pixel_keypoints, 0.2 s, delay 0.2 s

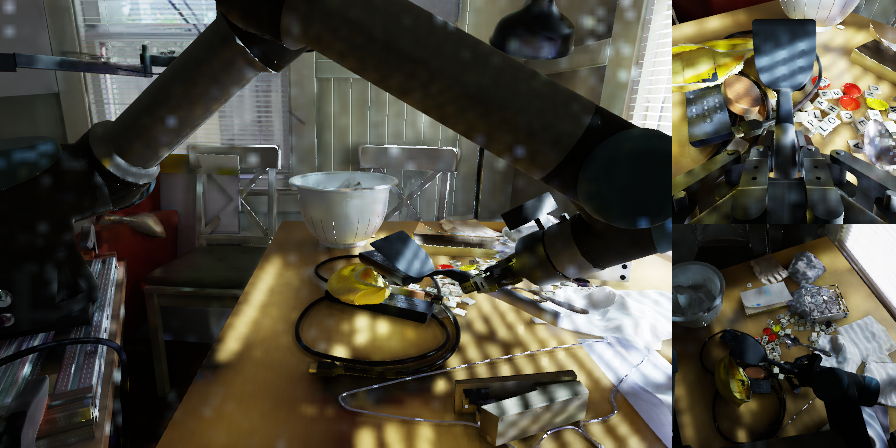R 225 94 670, -47 38 80, 77 -26 58, 17. Camera 322, 0 -96 -27

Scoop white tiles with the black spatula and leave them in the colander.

R715519456648572467655567452
